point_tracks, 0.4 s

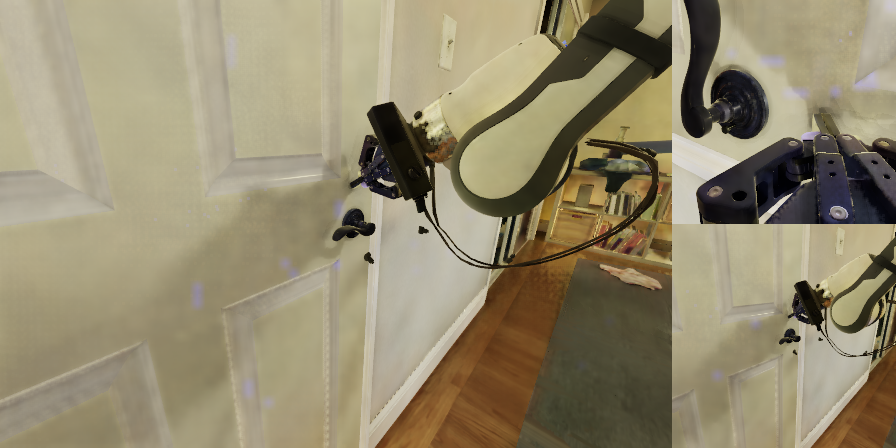R 43 -82 559, -61 30 74, -39 -92 5, 0. Camera 314, 0 -95 -31
0: (404.8, 153.8, 0.470)
1: (359.6, 187.5, 0.558)
2: (355.6, 178.4, 0.559)

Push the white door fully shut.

0: (392.3, 154.1, 0.487)
1: (350.6, 186.9, 0.575)
2: (347.0, 177.9, 0.577)
